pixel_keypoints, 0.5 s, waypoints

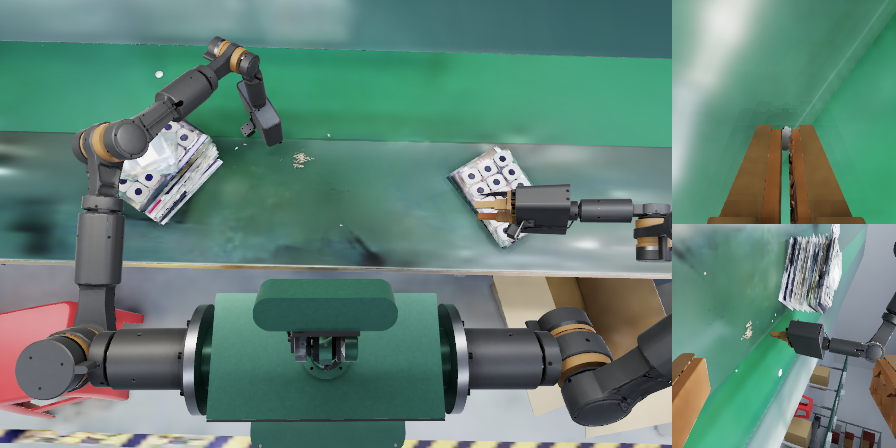R 284 -25 919, -92 -1 39, -36 -35 -87, 49. L -180 -231 1229, -2 33 94, -51 -82 27, 2. Camera 1122, 1 -33 -94

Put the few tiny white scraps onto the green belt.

R714480500647489497644471503 L424326497430360497433366499
